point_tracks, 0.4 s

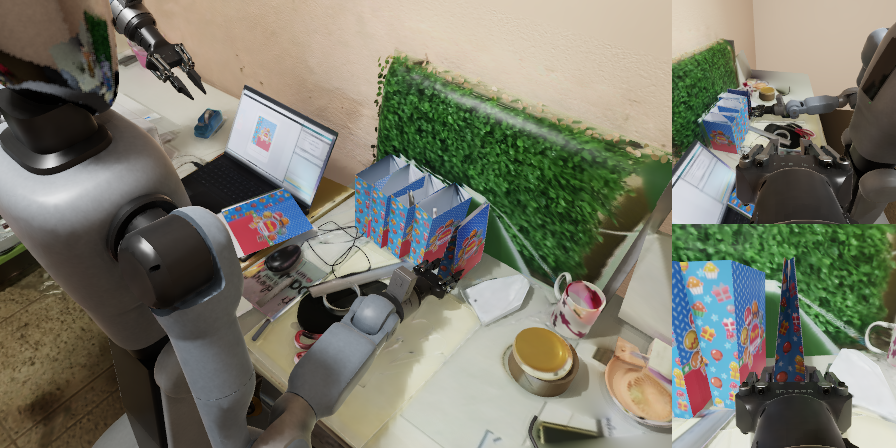R 281 99 1173, 70 -31 64, 69 52 -51, 45. L -294 -277 1038, 65 76 -4, -63 52 -58, 32. Camera 957, 0 -70 -72
0: (424.1, 285.1, 1.096)
1: (442.6, 258.0, 1.190)
2: (464.8, 273.4, 1.157)
10: (160.3, 50.6, 1.043)
11: (186.7, 97.4, 1.023)
12: (206.2, 88.5, 1.053)

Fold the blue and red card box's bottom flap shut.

0: (424.0, 285.8, 1.098)
1: (439.6, 256.7, 1.196)
2: (467.9, 276.3, 1.154)
10: (160.3, 50.6, 1.042)
11: (186.6, 97.4, 1.023)
12: (206.3, 88.5, 1.053)
